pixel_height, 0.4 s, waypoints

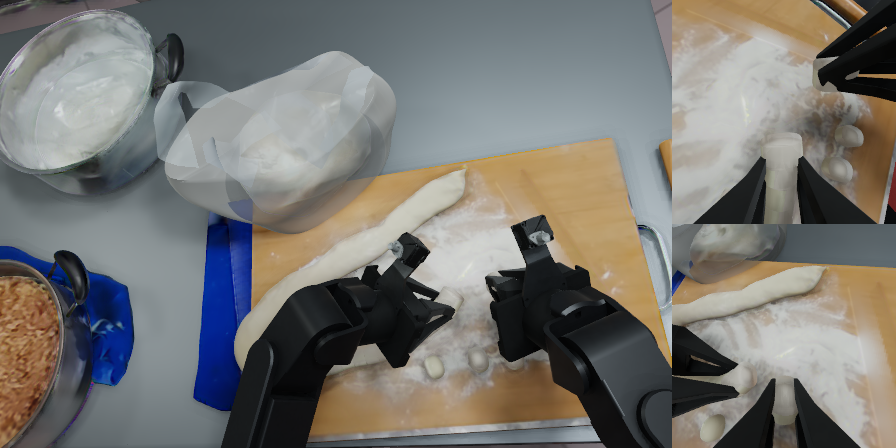R 6 656 192, -46 65 60, 88 27 39, 13. L -62 693 178, 68 69 23, 54 -27 -79, 21. Camera 747, -25 89 38, 96 27 0

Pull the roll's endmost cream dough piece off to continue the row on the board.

R547341066514510480499 L444308043497498497499
